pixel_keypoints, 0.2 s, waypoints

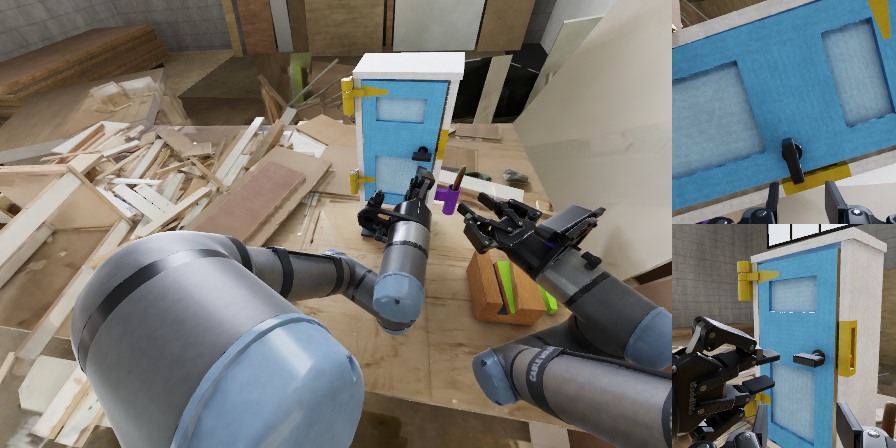R 270 -40 542, -46 -63 63, 88 -41 23, 51. L 183 -104 612, 29 -73 62, 18 -59 -79, 35. Camera 734, -10 -67 -74

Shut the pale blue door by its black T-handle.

done
